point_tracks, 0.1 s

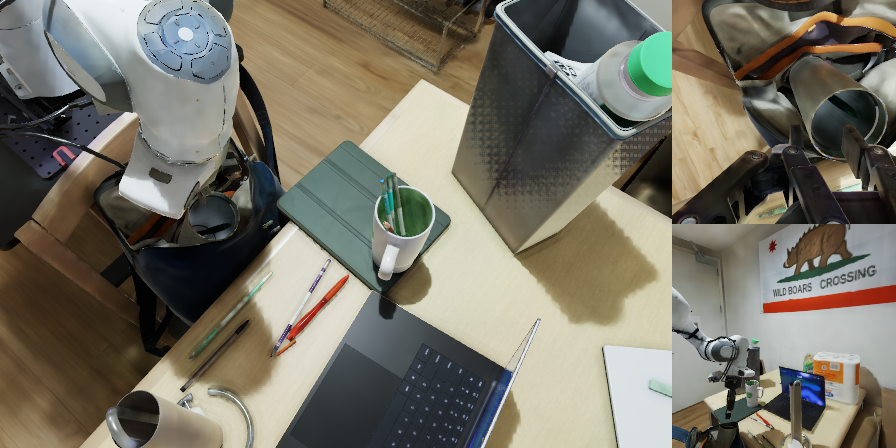R -209 -36 674, -27 31 91, 88 -30 37, 35. Camera 758, -1 -44 -90
0: (186.4, 162.0, 0.565)
1: (167.4, 204.1, 0.664)
2: (206.1, 193.1, 0.684)

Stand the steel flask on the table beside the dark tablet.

0: (188.9, 169.7, 0.558)
1: (166.2, 209.7, 0.656)
2: (205.6, 199.9, 0.677)
